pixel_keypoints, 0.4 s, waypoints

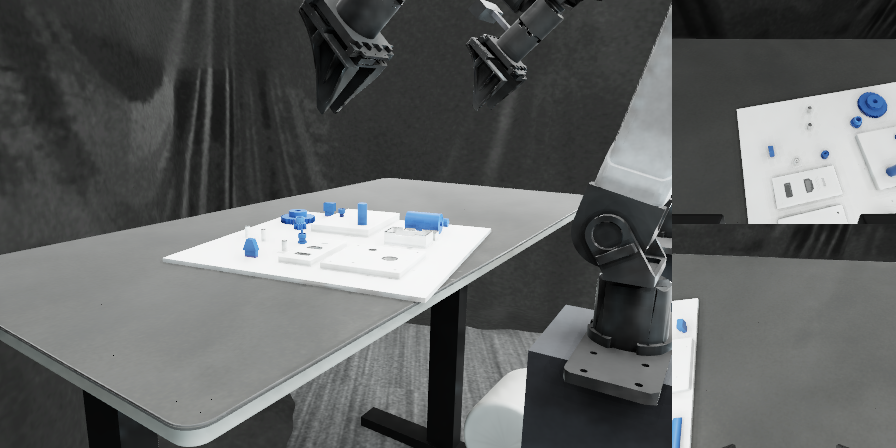R 290 -233 1049, -59 58 57, 58 -19 79, 73. L -5 -147 665, -58 56 59, 61 -17 77, 23. Camera 216, -1 -98 -21

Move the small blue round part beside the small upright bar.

L503351711492458675465464679
